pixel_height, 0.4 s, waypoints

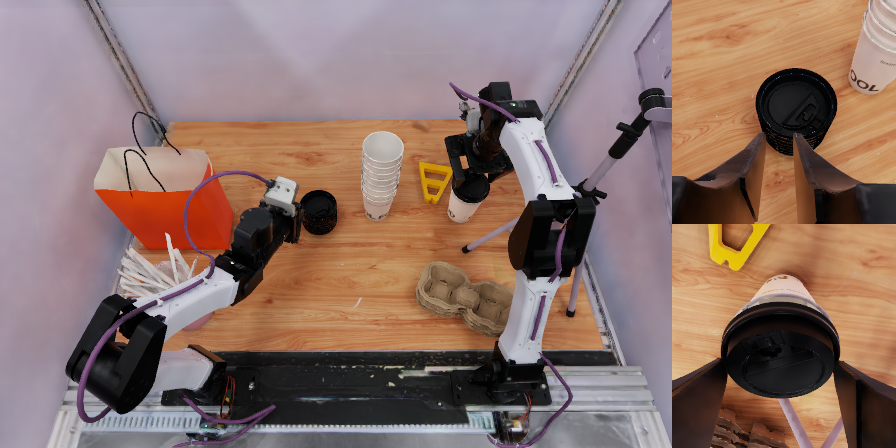R 309 798 608, -5 95 32, 98 0 18, 77. L -103 791 517, 38 25 89, 92 0 -39, 20. Camera 945, -2 85 52, 100 2 0

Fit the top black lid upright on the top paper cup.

R471182128500500499498 L297211155501500500501
